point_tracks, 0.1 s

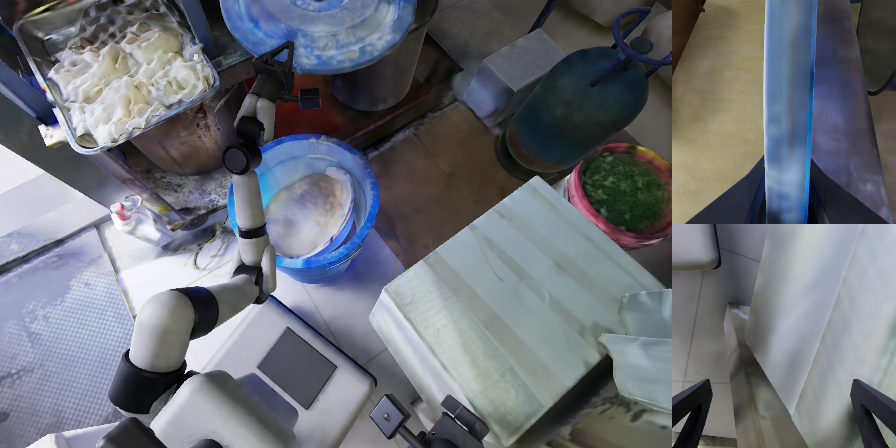R 161 324 546, 19 5 98, 58 -81 -7, 89. L -98 -368 714, 39 -90 21, 0 23 97, 18. Camera 1324, 0 -32 -95
0: (445.3, 474.6, 0.428)
1: (415.5, 450.5, 0.550)
2: (456.3, 398.4, 0.542)
10: (264.8, 96.1, 0.689)
11: (290.7, 56.1, 0.732)
12: (288.4, 43.0, 0.696)

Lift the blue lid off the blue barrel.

0: (443.1, 473.7, 0.430)
1: (413.9, 449.8, 0.552)
2: (454.5, 398.0, 0.545)
10: (264.4, 94.7, 0.688)
11: (289.4, 51.5, 0.723)
12: (288.0, 44.5, 0.703)
